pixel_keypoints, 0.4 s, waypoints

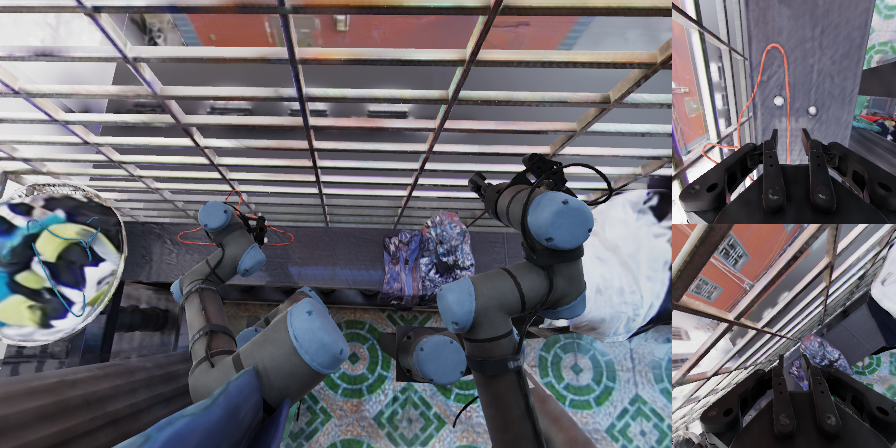R 319 -67 814, 2 -21 98, 74 66 13, 30. L -285 59 1182, 2 26 97, -1 97 -26, 38. Camera 1200, -3 -26 -96

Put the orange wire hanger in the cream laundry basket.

R668467500638445501651465500 L404518533413542531415520529
